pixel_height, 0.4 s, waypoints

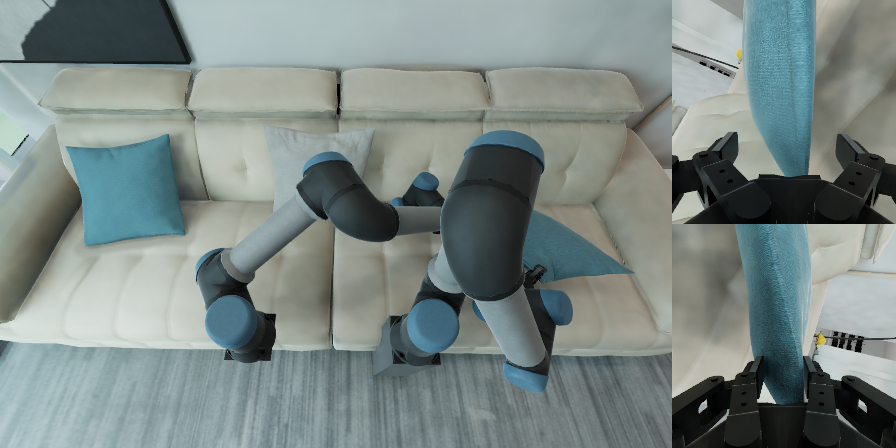R 611 845 323, 81 38 45, 26 -92 31, 33. L 490 954 604, 95 31 7, -24 85 -47, 85. Camera 1501, 0 86 51, 100 0 0

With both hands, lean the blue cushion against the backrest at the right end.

R536275656500500500467 L472218533503489502496
